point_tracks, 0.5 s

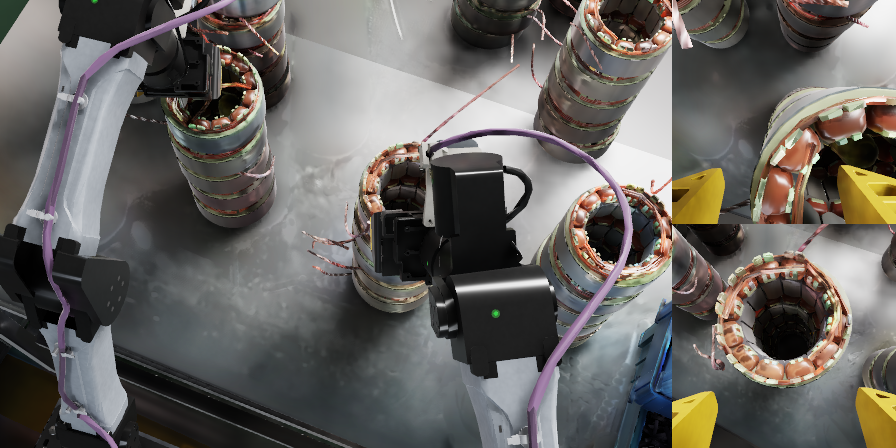R 96 2 832, -10 -25 96, 99 -5 9, 74. L -189 -166 956, -1 8 100, 100 3 1, 59. Camera 1100, 0 -38 -92
0: (459.9, 261.3, 0.716)
1: (385.2, 228.6, 0.828)
2: (476.1, 224.0, 0.836)
10: (152.8, 51.7, 0.837)
11: (208.4, 82.6, 0.957)
12: (140.8, 80.5, 0.956)

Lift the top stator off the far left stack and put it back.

0: (449.9, 247.8, 0.712)
1: (377.0, 210.6, 0.821)
2: (467.7, 205.7, 0.829)
10: (152.4, 55.2, 0.848)
11: (207.5, 89.9, 0.967)
12: (141.9, 88.3, 0.967)
